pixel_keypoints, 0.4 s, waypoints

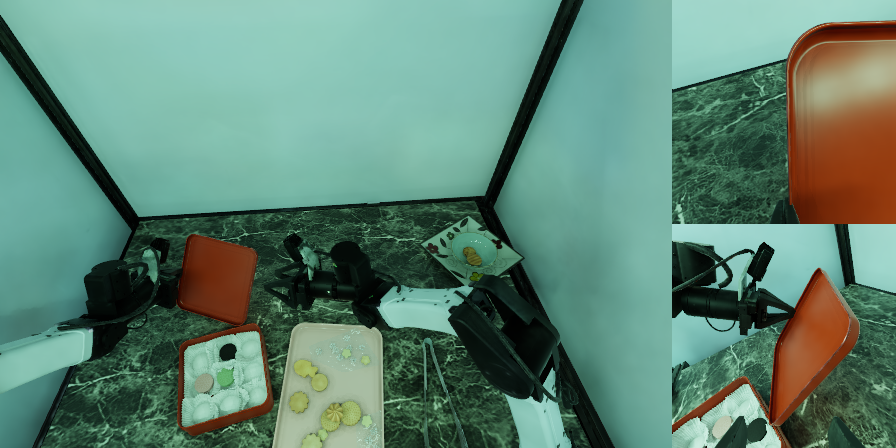R -129 121 740, -96 -3 28, 26 -43 86, 49. L -375 116 826, 26 -33 91, 96 22 -20, 1. Camera 813, -3 -67 -74

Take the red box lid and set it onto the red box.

R494581504432584481445554491 L303619471342563460337561458
